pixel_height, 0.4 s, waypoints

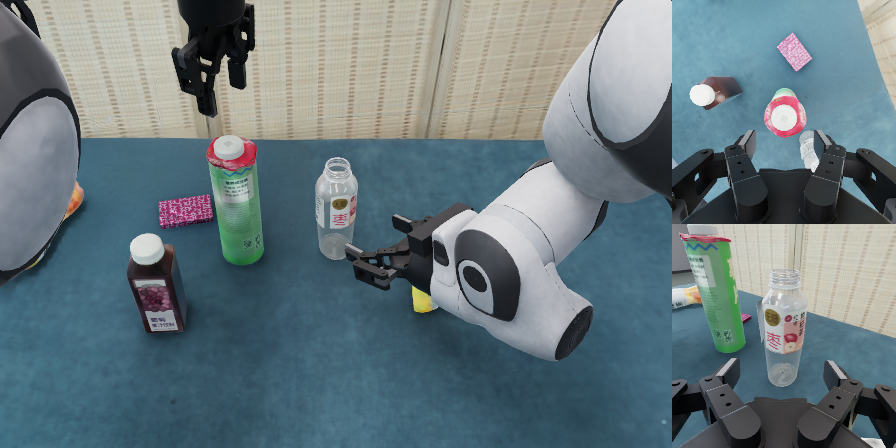R 74 665 605, -60 34 72, 77 1 64, 85. L -130 459 658, 0 100 -1, 43 0 90, 60. Camera 765, 2 73 69, 100 -3 0

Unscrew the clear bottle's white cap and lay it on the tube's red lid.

R374236099500500500501 L223092306500500500499
